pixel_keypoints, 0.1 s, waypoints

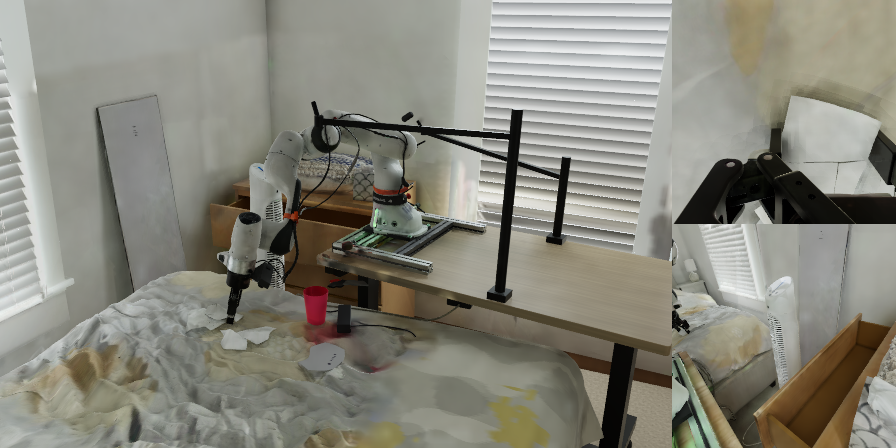R -333 296 2110, -21 92 32, 2 33 -94, 65. Camera 1073, 0 -94 -33

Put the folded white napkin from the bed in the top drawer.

R405583500400625498398642503
